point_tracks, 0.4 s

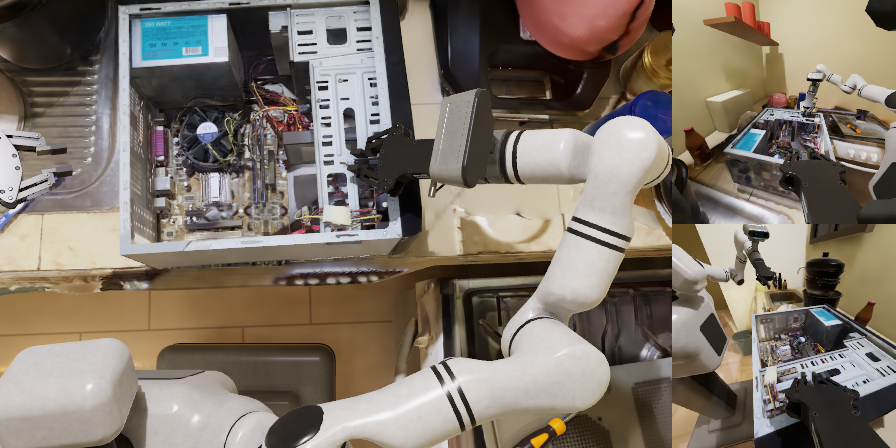R 30 -82 765, -78 -4 63, 19 -97 17, 17. L -318 -73 675, 85 -20 48, 31 94 -17, 23. Camera 928, 1 -18 -98
0: (441.2, 158.7, 0.689)
1: (356.5, 174.6, 0.762)
2: (361.7, 147.8, 0.768)
10: (-65.4, 176.8, 0.617)
11: (62.9, 177.8, 0.672)
12: (54.1, 143.0, 0.679)

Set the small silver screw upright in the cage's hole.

0: (433.8, 158.2, 0.693)
1: (350.1, 173.8, 0.766)
2: (355.2, 147.8, 0.772)
10: (-65.4, 176.7, 0.617)
11: (62.9, 177.9, 0.672)
12: (54.1, 142.9, 0.679)
